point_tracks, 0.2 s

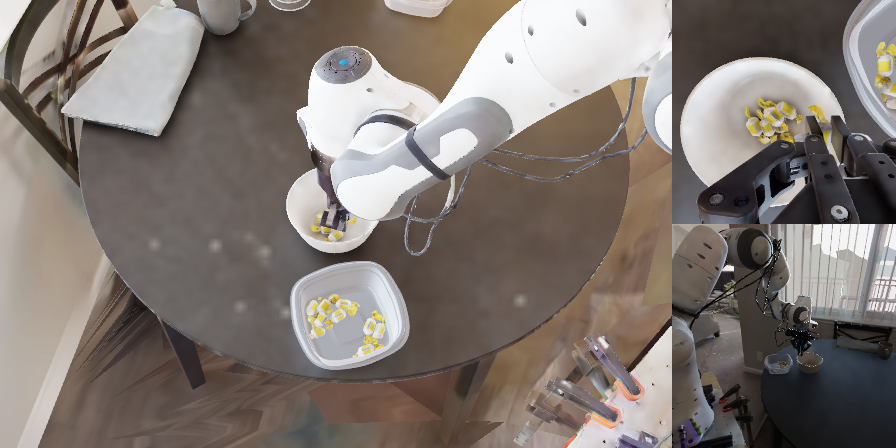R 10 -6 1145, 1 55 84, -31 80 -52, 14. Camera 1082, 0 -53 -85
0: (341.9, 174.9, 1.045)
1: (345.3, 211.8, 1.154)
2: (338.9, 228.7, 1.136)

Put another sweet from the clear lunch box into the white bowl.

0: (342.3, 148.7, 1.065)
1: (343.6, 190.6, 1.171)
2: (340.2, 200.3, 1.160)
